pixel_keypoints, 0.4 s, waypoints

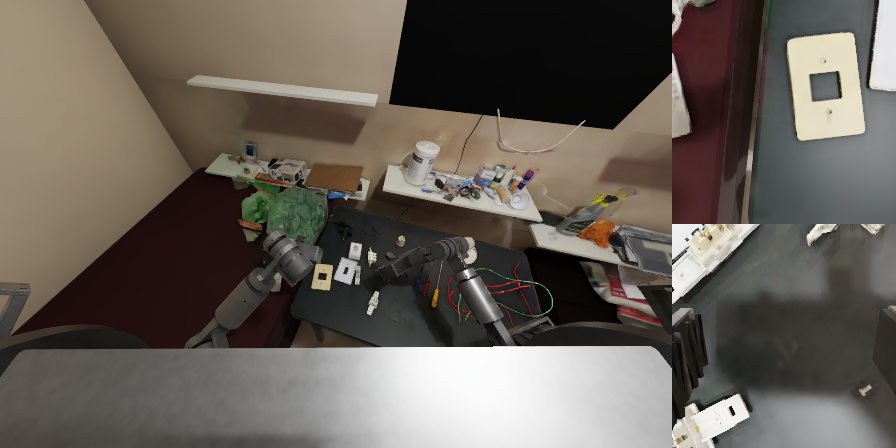R 194 188 937, -40 36 84, 79 -33 52, 58. L -119 114 829, 9 25 97, 98 17 -14, 96. Base. Camera 953, 0 -62 -79

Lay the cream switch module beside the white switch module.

R573542555547562535552544536 L459540500 B500500500
